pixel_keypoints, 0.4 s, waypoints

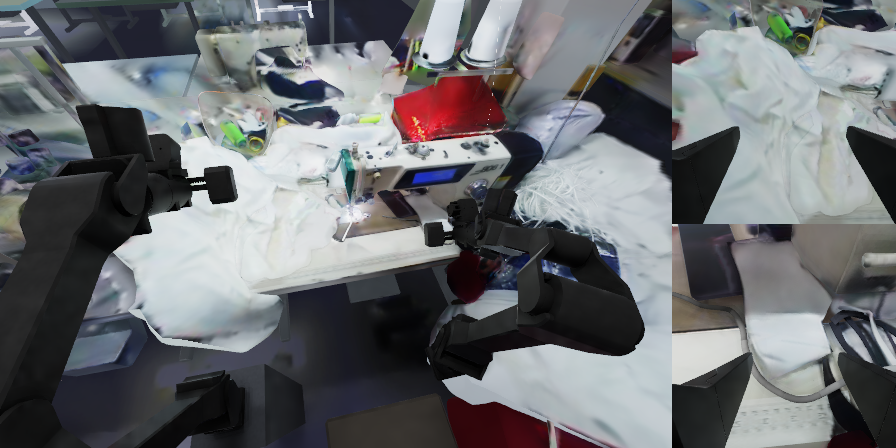R 320 18 712, -6 -6 100, 99 -9 5, 69. L -275 -70 483, -13 -21 97, 99 -14 10, 86. Camera 624, 0 -59 -81

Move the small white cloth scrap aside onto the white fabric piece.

R630515537590511531622507531
